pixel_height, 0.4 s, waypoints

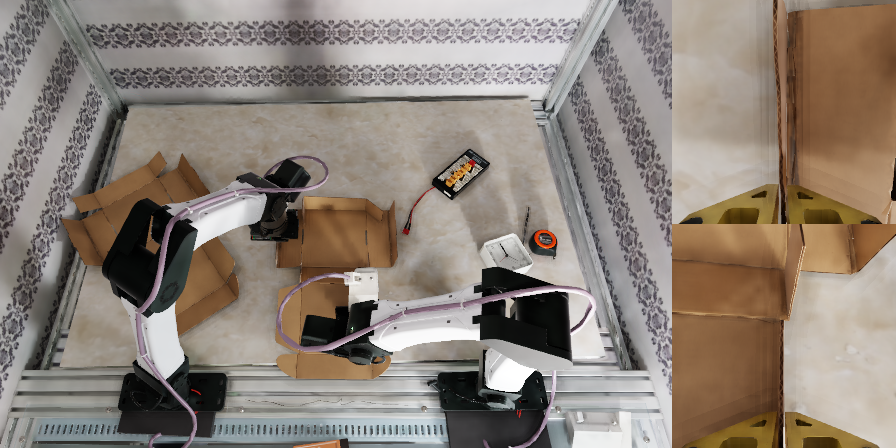R 46 907 336, 9 75 66, 99 -12 0, 1. L -146 922 511, -6 97 25, 100 6 -1, 1. Camera 966, -1 87 50, 100 2 0

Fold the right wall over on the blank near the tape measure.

R364298073509502503499 L277234044500500500499
